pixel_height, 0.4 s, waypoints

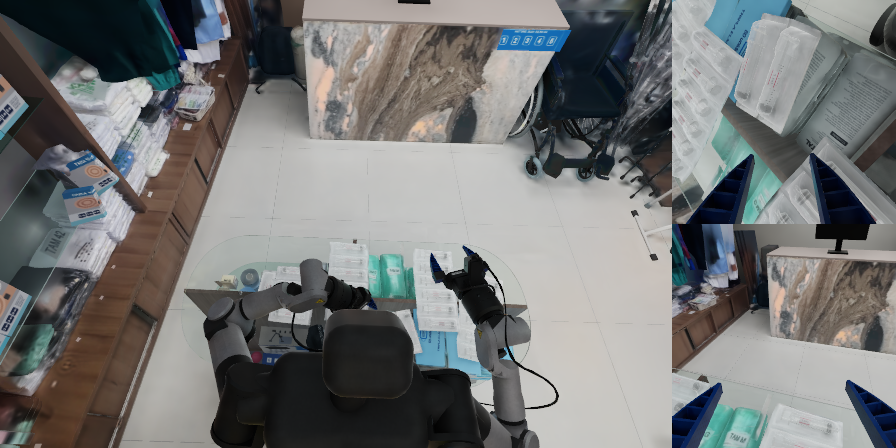R 362 992 510, -23 24 94, 97 -1 24, 102. L 120 1133 370, 61 79 -4, -70 52 -50, 45. Camera 1227, 1 85 53, 100 -1 0

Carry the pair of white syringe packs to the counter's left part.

L395326065511541529499
